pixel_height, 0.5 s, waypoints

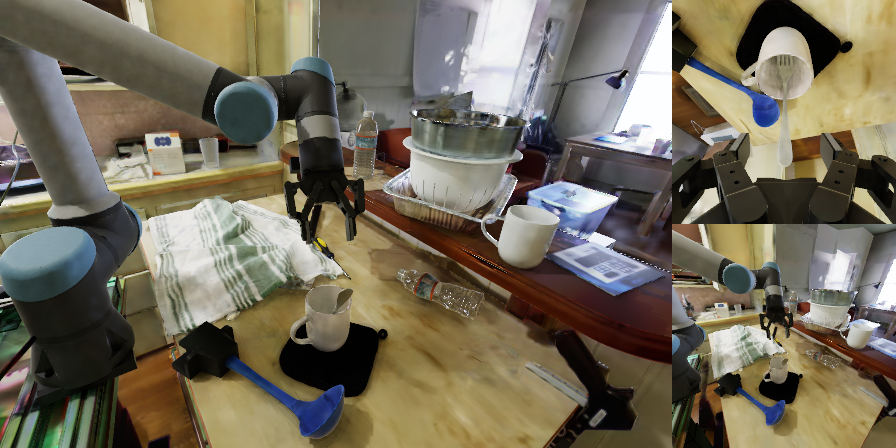R 2 267 482, 15 81 -56, 96 1 26, 63. Camera 495, 2 46 89, 100 -5 0

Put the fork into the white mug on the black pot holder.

R329227238500500499521
